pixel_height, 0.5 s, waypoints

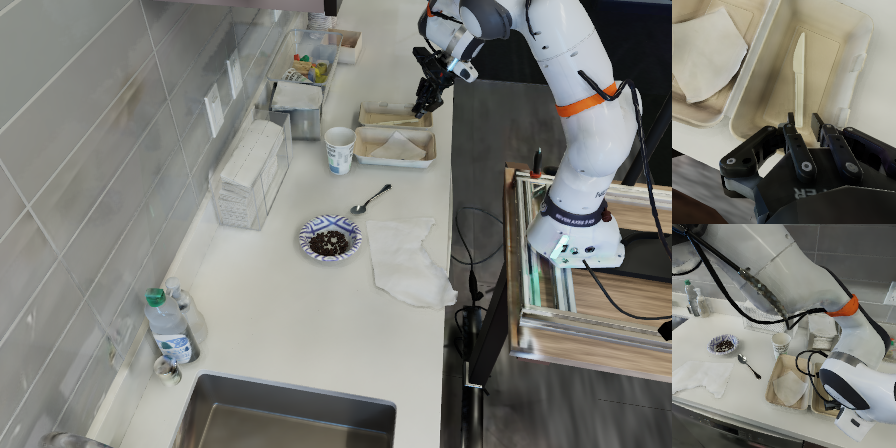R 256 955 1361, -44 89 -11, -23 1 97, 27. Camera 994, 0 73 68, 100 0 0

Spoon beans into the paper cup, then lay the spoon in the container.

R419104076501496498499
